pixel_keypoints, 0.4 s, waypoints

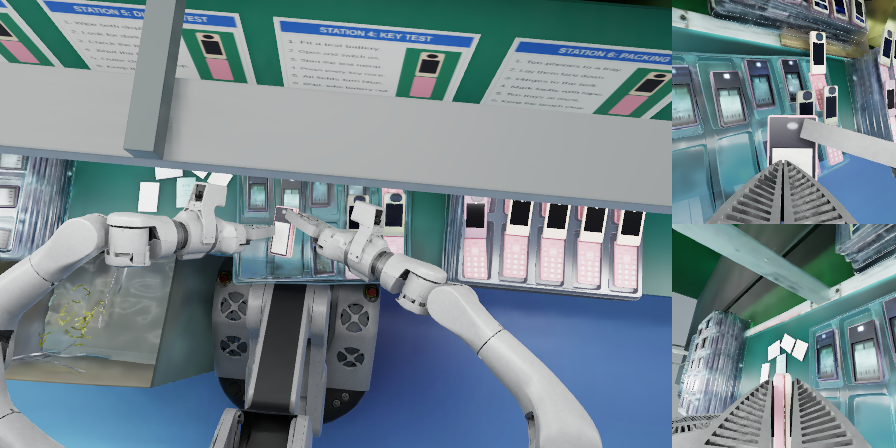R -88 -17 1145, -72 -38 58, 60 7 80, 16. L -140 13 1137, 58 -3 82, 81 12 -57, 0. Camera 1328, 0 -15 -99

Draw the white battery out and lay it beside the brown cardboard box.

R499521500457487506463489494 L396488499441486499434484499
